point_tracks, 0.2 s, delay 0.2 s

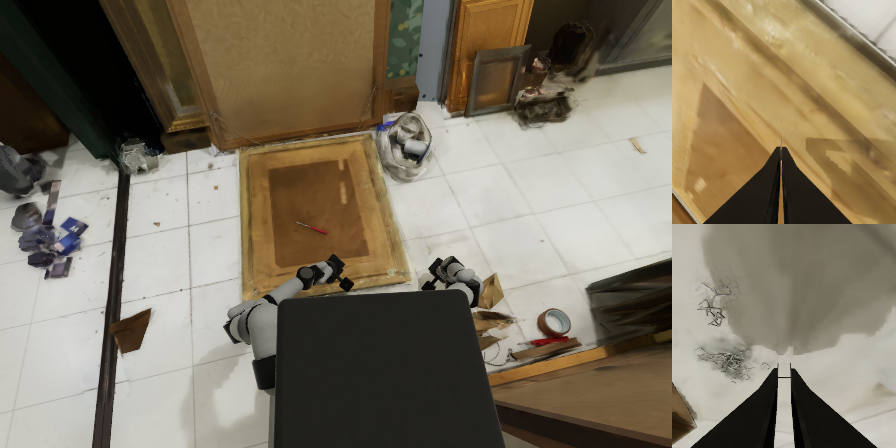R 439 213 1483, 22 32 92, -70 -61 38, 10. L 14 183 1457, 39 12 91, -61 78 15, 1. Camera 1417, -1 -51 -86
0: (443.9, 269.7, 1.373)
1: (445.3, 278.0, 1.477)
2: (439.5, 273.3, 1.489)
10: (327.5, 269.0, 1.347)
11: (338.0, 271.2, 1.459)
12: (341.2, 267.2, 1.455)

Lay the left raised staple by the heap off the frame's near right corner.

0: (443.0, 271.1, 1.381)
1: (443.9, 279.1, 1.487)
2: (438.7, 274.8, 1.497)
10: (328.0, 271.0, 1.360)
11: (338.6, 273.0, 1.471)
12: (341.6, 269.3, 1.468)
